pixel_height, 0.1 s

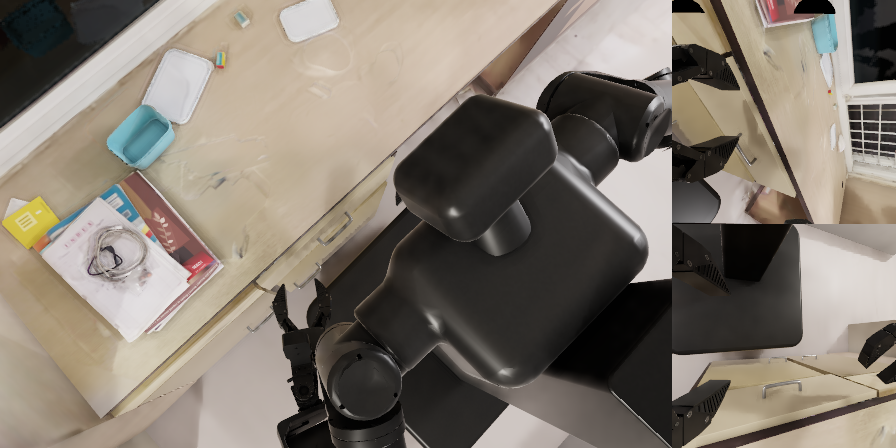R 179 1102 210, -32 90 -30, -68 0 73, 108. L -79 1086 67, -14 50 86, 99 0 16, 66. Camera 1296, 0 98 19, 100 0 0

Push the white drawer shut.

R414224194500500500500 L301290217499500499540
